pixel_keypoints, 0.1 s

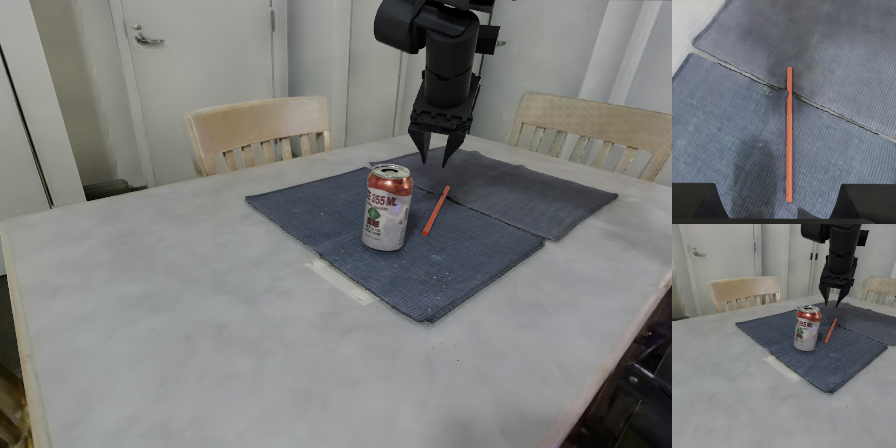R 149 -99 580, 18 44 88, 91 25 -32, 26. Camera 310, 4 -88 -47

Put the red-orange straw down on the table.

R602326506587406503614414503
